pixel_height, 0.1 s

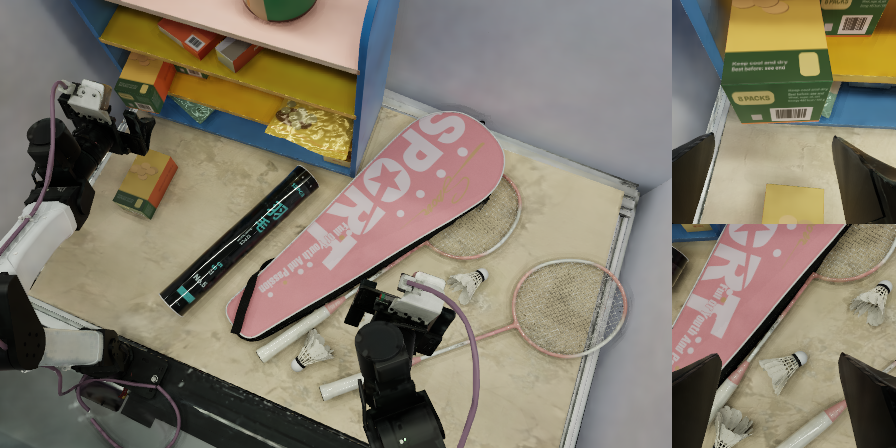R 97 798 122, 23 50 83, 95 8 -31, 86. L -402 866 491, 26 27 93, 96 1 -27, 86. Camera 1047, 0 95 30, 100 0 0

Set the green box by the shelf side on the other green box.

R396299249500500500500 L130109185501500498499
